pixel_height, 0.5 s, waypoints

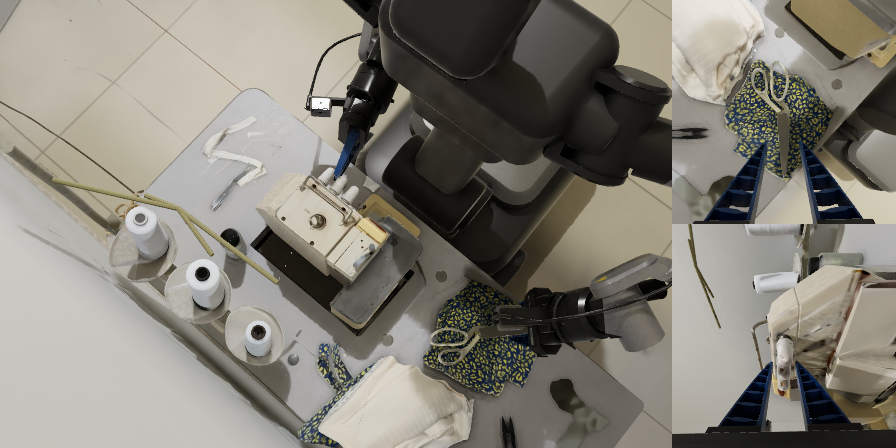R 5 1231 431, -39 -1 -92, -1 100 0, 29. L 343 1295 140, -43 90 -2, -5 0 100, 39. Camera 1410, 0 97 26, 100 0 0

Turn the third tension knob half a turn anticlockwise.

R335169179500501500499 L514326115500500500501
